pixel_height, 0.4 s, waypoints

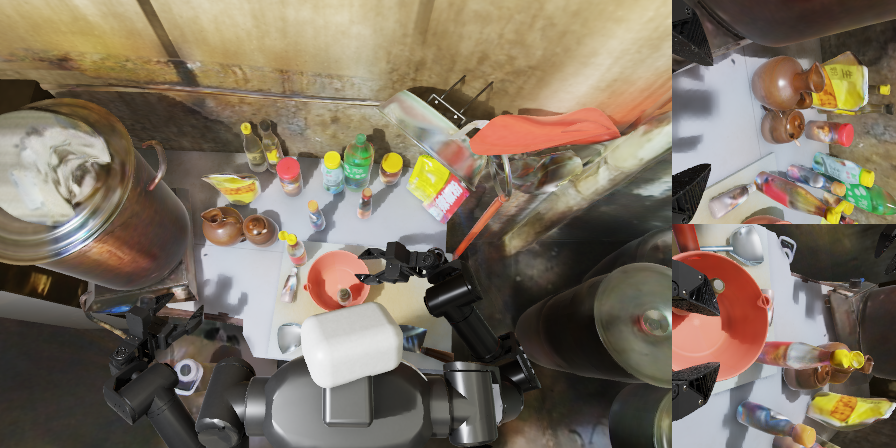R 51 1172 285, -76 63 15, 20 1 98, 47. L -435 1153 190, 32 59 74, 93 -6 -36, 92. Camera 1380, -1 94 34, 100 1 0

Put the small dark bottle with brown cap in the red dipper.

R369224241502525502511
